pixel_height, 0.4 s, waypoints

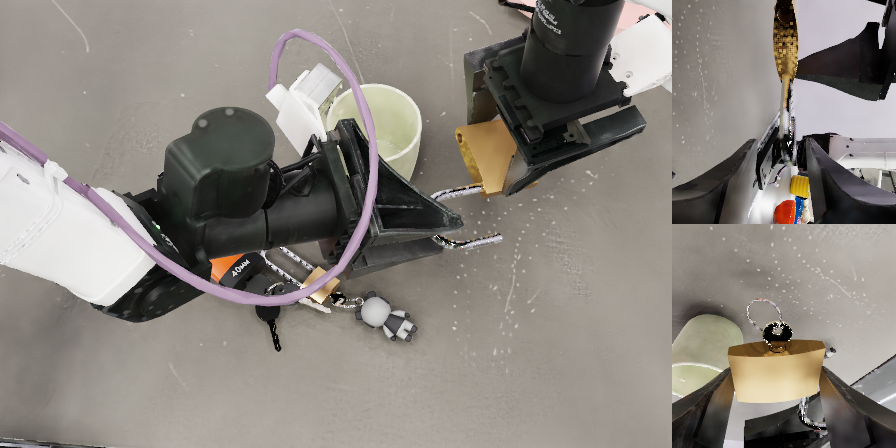R 136 600 397, 5 100 0, 33 -1 -94, 67. L 72 603 326, 92 23 30, 26 -96 -6, 41. Camera 728, -1 88 48, 100 1 0

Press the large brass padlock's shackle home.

R504149128500500500459 L435219116573515523480
